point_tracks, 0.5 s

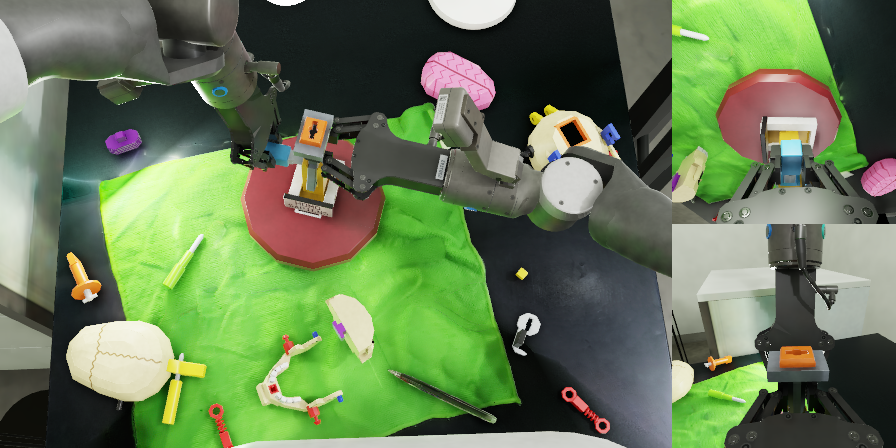R -21 -83 808, -97 -23 8, 24 -93 29, 16. L -73 -81 855, 20 37 91, 23 -92 32, 19. Camera 891, 0 -31 -95
0: (428.5, 169.2, 0.799)
1: (311.1, 159.4, 0.803)
2: (319.5, 128.5, 0.813)
10: (234.5, 94.2, 0.746)
11: (274.1, 135.1, 0.862)
12: (265.0, 166.4, 0.849)

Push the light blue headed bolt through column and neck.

0: (428.5, 169.2, 0.799)
1: (313.1, 152.4, 0.805)
2: (317.8, 135.2, 0.811)
10: (240.0, 94.4, 0.745)
11: (276.9, 142.7, 0.857)
12: (272.3, 158.9, 0.851)
